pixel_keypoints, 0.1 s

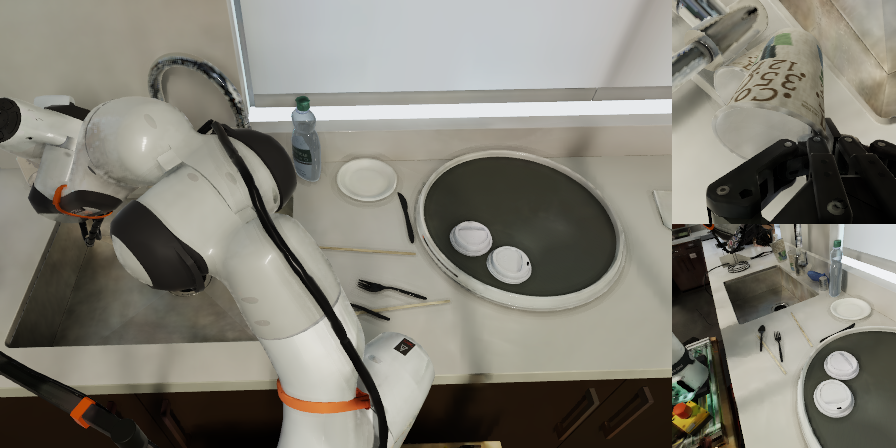R -511 -133 1108, -3 7 100, -68 73 -7, 7. Camera 913, 0 -65 -76

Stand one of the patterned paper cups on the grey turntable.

R256401480289412482281423483
